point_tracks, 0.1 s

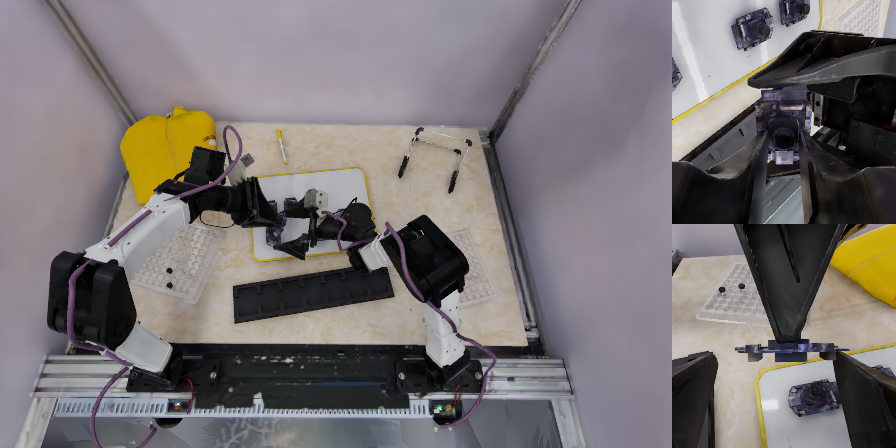R -133 13 887, -99 -10 -6, 6 -87 49, 86. L -149 -11 873, 71 7 70, 69 -30 -66, 22. Camera 931, 2 -46 -89
0: (330.3, 234.7, 0.894)
1: (277.7, 249.5, 0.861)
2: (283.7, 210.8, 0.913)
10: (226.8, 214.7, 0.788)
11: (278.4, 216.6, 0.859)
12: (268.3, 222.0, 0.886)

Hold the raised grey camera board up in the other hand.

0: (329.0, 230.9, 0.889)
1: (275.7, 244.6, 0.856)
2: (282.8, 205.2, 0.906)
10: (227.0, 215.2, 0.788)
11: (275.8, 218.8, 0.866)
12: (270.9, 221.4, 0.879)
